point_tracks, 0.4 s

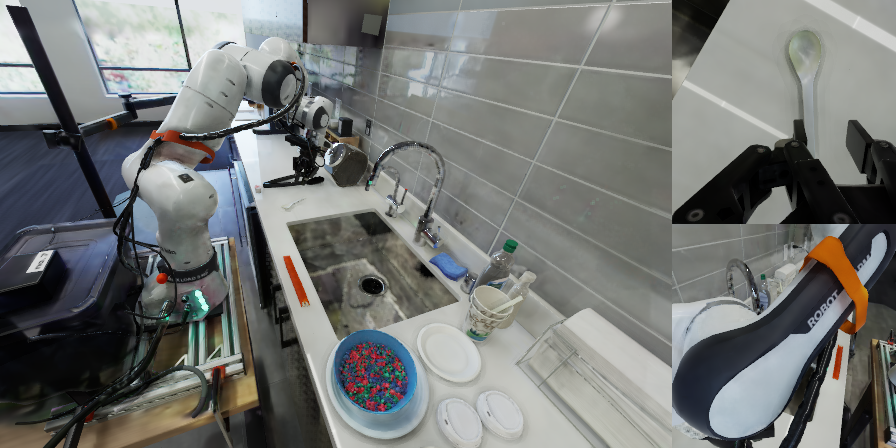R -157 -187 1196, -33 90 30, -77 -44 47, 36. Camera 634, 7 -82 -57
0: (308.3, 154.5, 1.160)
1: (304.7, 183.6, 1.182)
2: (295.7, 179.0, 1.209)

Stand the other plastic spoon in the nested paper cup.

0: (310.2, 156.9, 1.178)
1: (307.1, 185.6, 1.197)
2: (298.4, 181.5, 1.224)
